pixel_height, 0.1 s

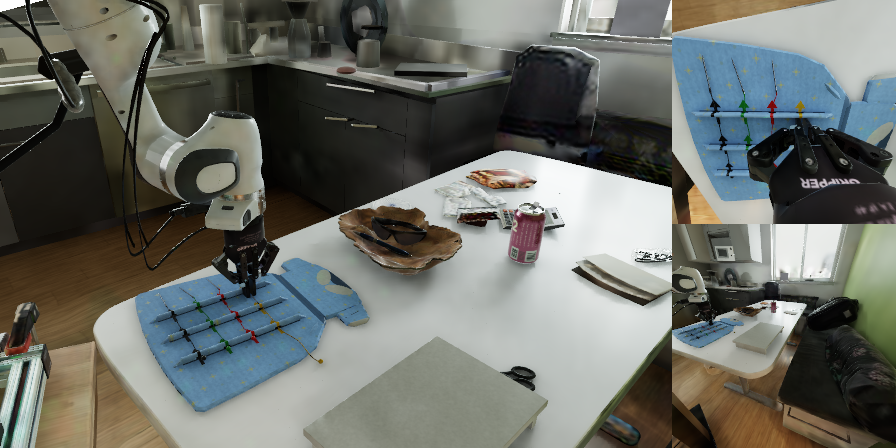R -169 552 845, 0 100 1, 83 -1 55, 10. Camera 572, 0 44 90, 100 0 0

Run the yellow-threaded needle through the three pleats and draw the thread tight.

R250287033498501501510
